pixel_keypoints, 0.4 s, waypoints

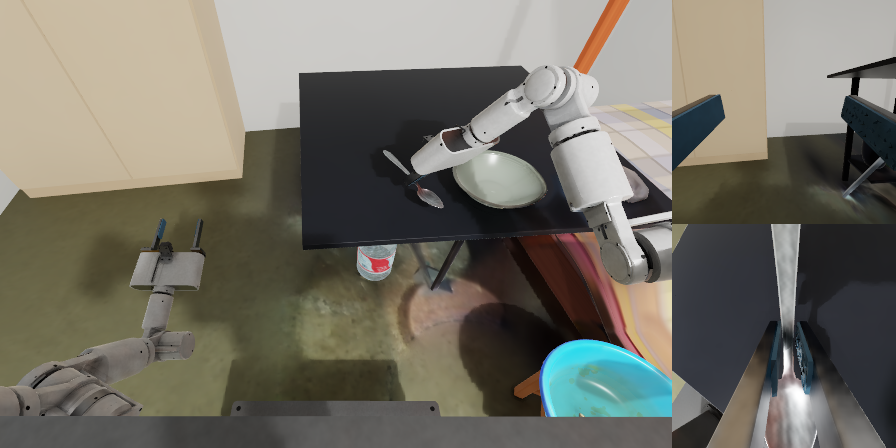R 178 -105 747, -41 32 85, 82 -27 50, 11. L -426 1 879, 0 -88 47, 100 0 0, 94. Base. Camera 1282, 0 -66 -75

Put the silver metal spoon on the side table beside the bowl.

R608379501578423518584419506 L336562500367500500326500500
